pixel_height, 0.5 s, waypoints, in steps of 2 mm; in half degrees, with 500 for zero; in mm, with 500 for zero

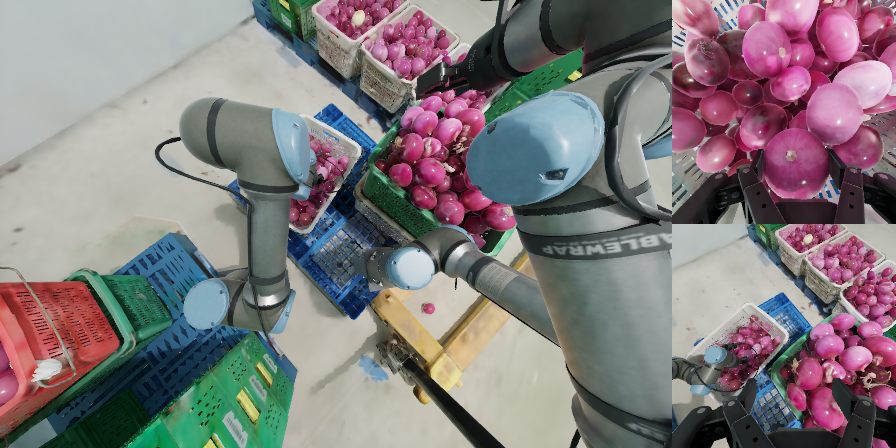R 239 325 356, -9 88 46, 98 0 19, 88. L -70 967 388, 1 100 0, 87 0 49, 73. Camera 1381, 6 98 20, 100 -7 0

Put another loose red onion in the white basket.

L311190205500503500460
